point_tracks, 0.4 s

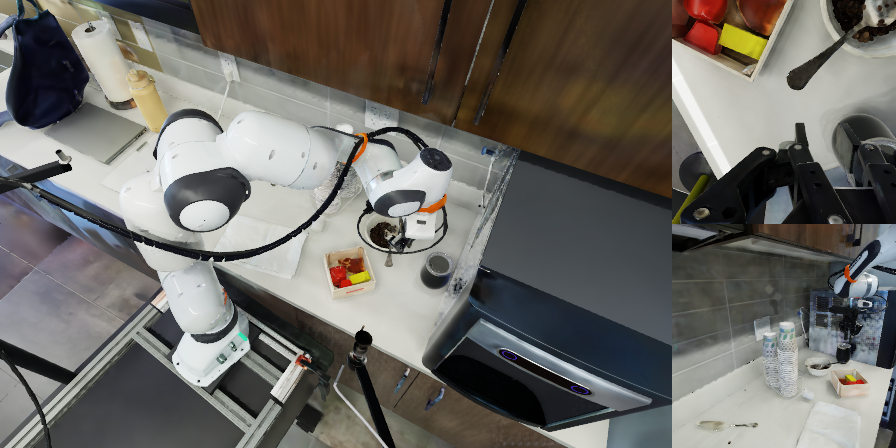R 186 62 1055, -4 57 82, 76 -52 40, 29. Camera 1106, 0 -57 -82
0: (413.0, 221.8, 0.956)
1: (397.6, 251.7, 1.045)
2: (410.0, 242.0, 1.064)

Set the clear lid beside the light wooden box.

0: (434.3, 229.1, 0.961)
1: (416.6, 257.1, 1.052)
2: (431.5, 250.1, 1.066)
